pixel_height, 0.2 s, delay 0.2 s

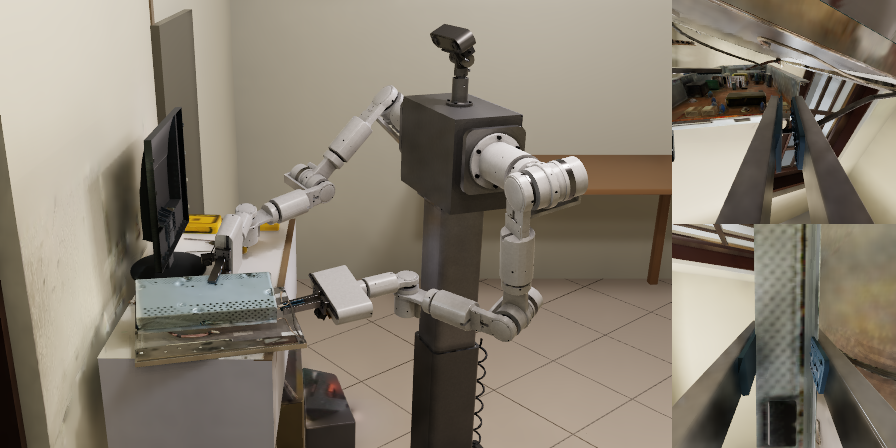R -286 761 1666, -15 24 -96, -8 96 26, 30. L -112 794 1618, -90 4 -43, 42 30 -86, 6. Base. Camera 849, 0 34 94, 100 0 0

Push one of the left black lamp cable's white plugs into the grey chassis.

R213285088500500500470 L285308055500500500497
